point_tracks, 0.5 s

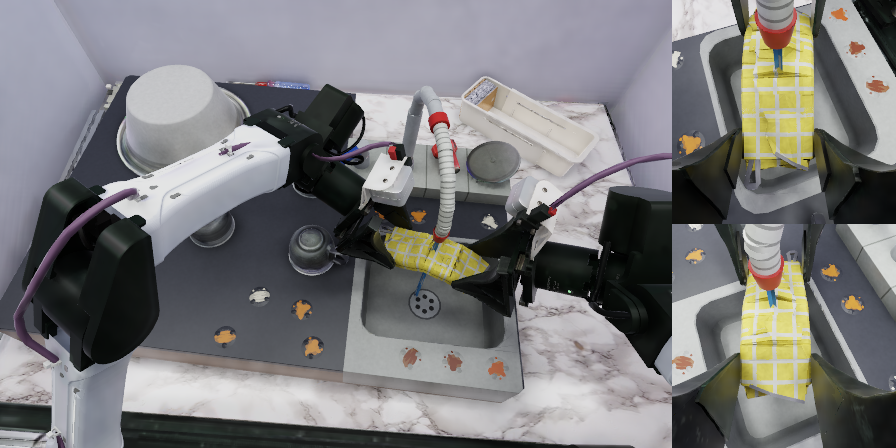R 180 55 578, -82 -17 54, 46 -75 47, 57. L 87 24 618, 82 55 12, -43 76 -49, 58. Camera 695, 0 -52 -85
0: (570.1, 286.6, 0.513)
1: (460.9, 288.3, 0.560)
2: (479.1, 242.5, 0.597)
10: (327.6, 193.9, 0.603)
11: (386.6, 262.5, 0.599)
12: (406.4, 220.4, 0.636)

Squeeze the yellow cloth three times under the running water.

0: (572.7, 285.7, 0.509)
1: (468.2, 277.5, 0.570)
2: (476.6, 255.9, 0.587)
10: (328.6, 192.1, 0.598)
11: (391.5, 251.1, 0.607)
12: (401.2, 231.2, 0.625)
